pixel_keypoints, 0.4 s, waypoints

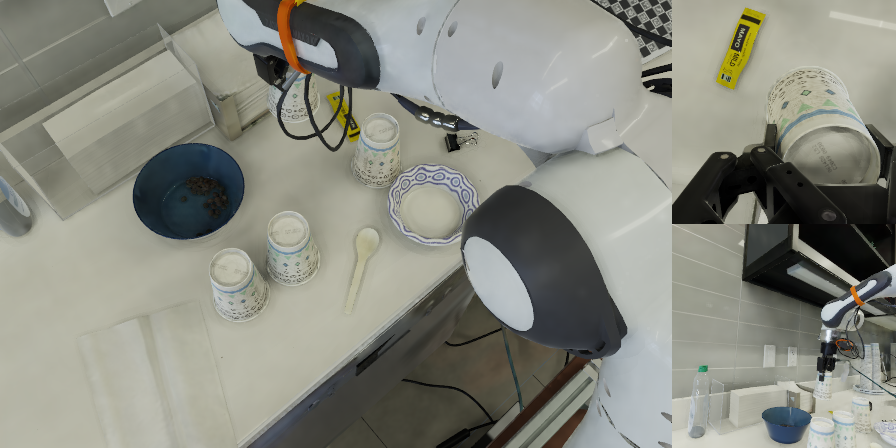R -62 -232 904, -6 38 92, -65 69 -33, 66. Camera 882, 0 -45 -89

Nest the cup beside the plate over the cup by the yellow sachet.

R520188418529253428493305426
